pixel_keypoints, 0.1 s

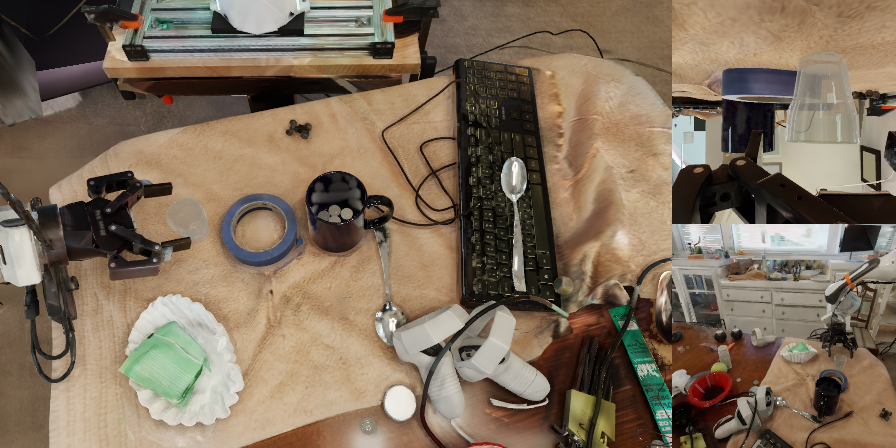R -210 -13 644, 85 -18 49, -41 -82 41, 87. Camera 641, 1 -45 -89

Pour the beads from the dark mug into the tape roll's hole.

R231486424346526450326426451
